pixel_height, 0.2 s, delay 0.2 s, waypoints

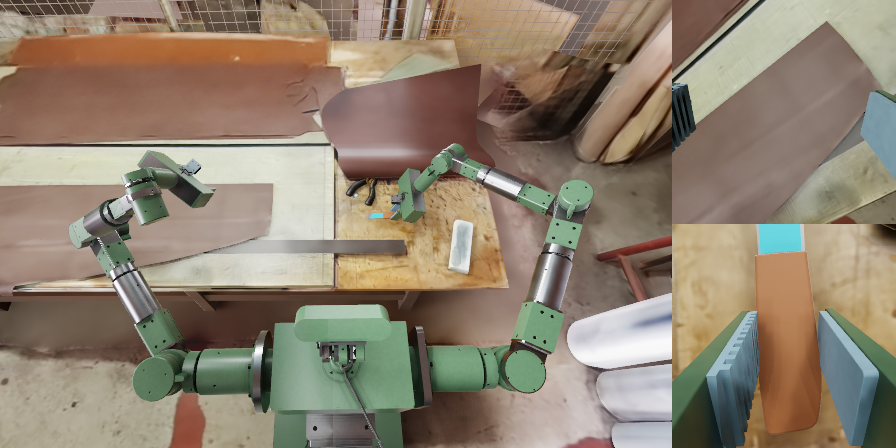R 205 1102 650, -32 95 0, -2 0 100, 28. L -358 804 571, 3 83 56, 79 33 -52, 86. Camera 1136, 0 88 48, 100 0 0

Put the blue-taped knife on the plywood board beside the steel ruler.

R392219000500501500484 L197181332500500500500
